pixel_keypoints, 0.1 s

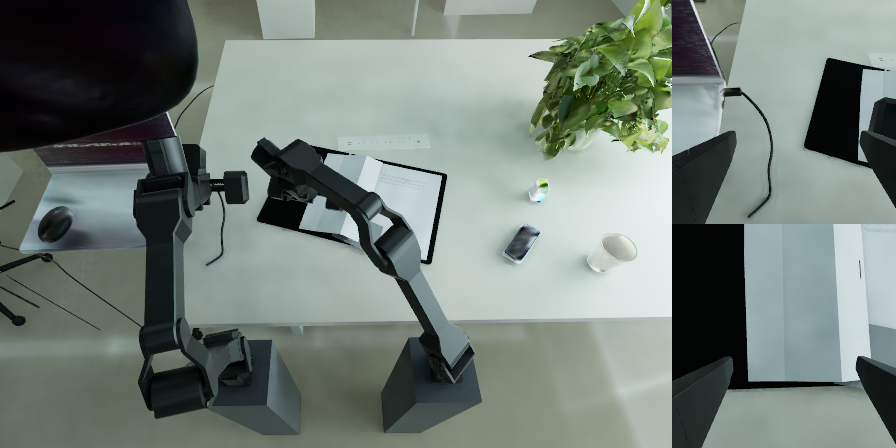R -52 -64 942, 21 15 97, 95 20 -23, 85. L -264 -88 783, -1 -29 96, 100 -2 0, 86. Camera 876, -1 -55 -83

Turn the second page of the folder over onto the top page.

R465442496459454497501467496 L354456500400437500350438500
